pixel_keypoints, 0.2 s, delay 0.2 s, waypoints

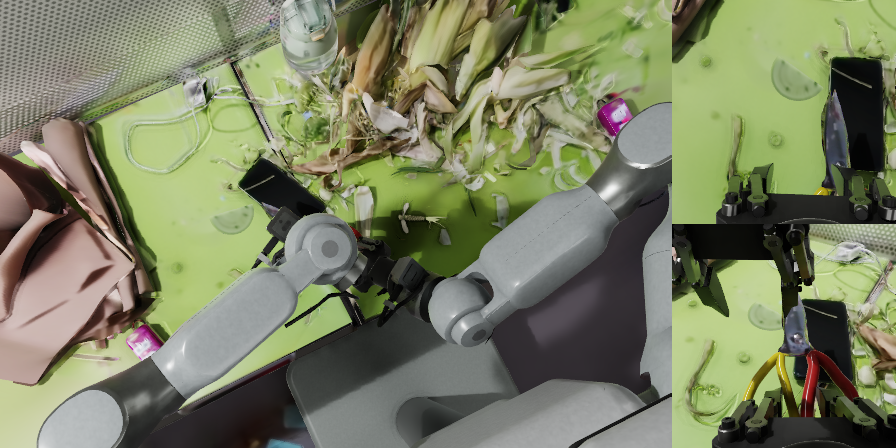R -6 45 1160, -64 -26 72, 53 -83 17, 32. L -84 35 1118, -26 0 96, 57 -80 16, 57. Camera 1230, 0 -21 -98

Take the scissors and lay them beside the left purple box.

R524586495476560497482546493 L468519502465494502443546502
